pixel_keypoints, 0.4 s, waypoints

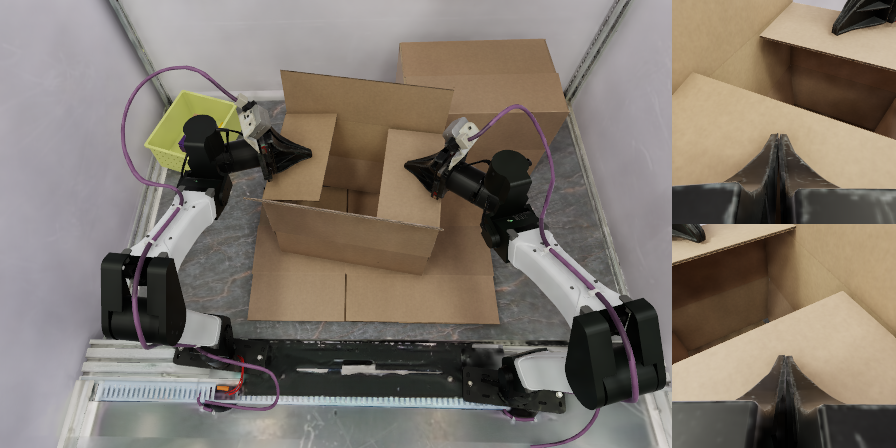R 145 -116 861, -78 -51 35, 62 -69 36, 0. L -60 -141 872, 96 -25 10, 26 84 -47, 0. Camera 977, -4 -47 -88

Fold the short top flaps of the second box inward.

R629456503571415499578402501 L411414516471397519467385519
